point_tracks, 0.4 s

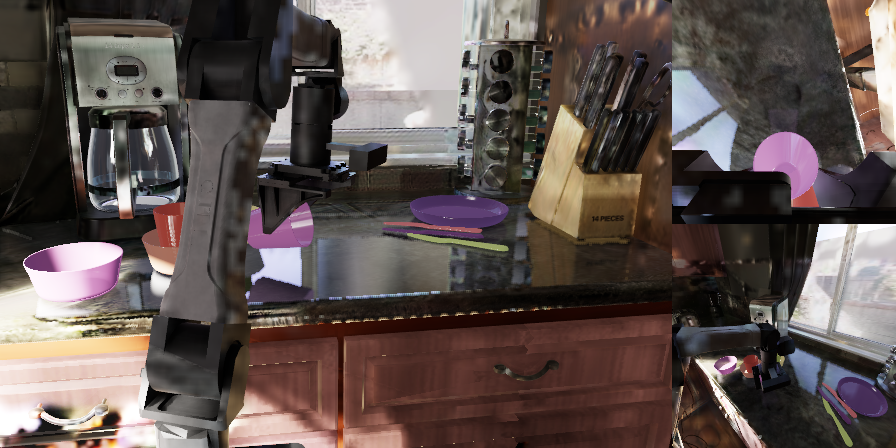R -83 -6 855, -6 96 27, -36 23 -91, 68. Camera 298, 0 -96 -27
0: (282.4, 137.6, 0.823)
1: (292.1, 213.4, 0.895)
2: (265.3, 226.8, 0.815)

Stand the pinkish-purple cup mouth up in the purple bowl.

0: (279.3, 132.4, 0.824)
1: (287.8, 208.3, 0.893)
2: (264.5, 220.6, 0.823)
